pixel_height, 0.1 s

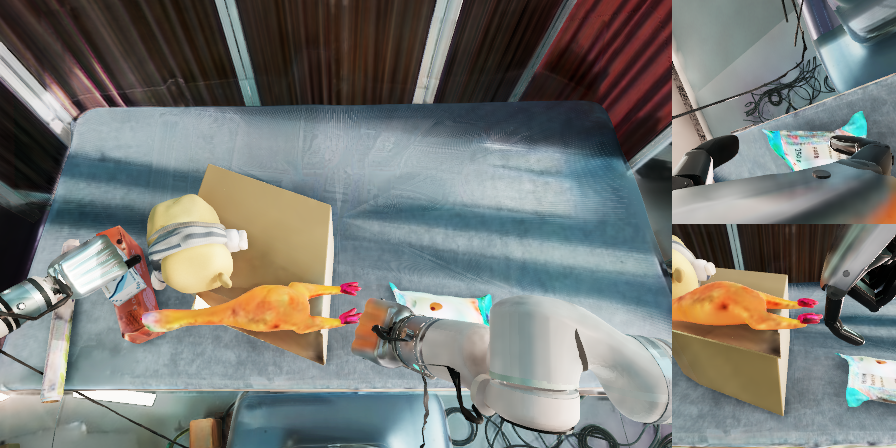R 85 610 99, 49 83 -27, -74 56 38, 73, tips 0 83 130, -8 143 145, -16 79 91, -33 80 78, -49 79 65. L -454 725 287, -24 94 24, 73 2 68, 82, tips -9 78 138, -1 145 151, 11 78 90, 26 80 78, 42 87 67. Camera 856, -2 88 47, 100 2 0

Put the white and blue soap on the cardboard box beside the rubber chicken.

R406362246500500500497t500499501i500500500 L112274122500500500506t500501499i500500500
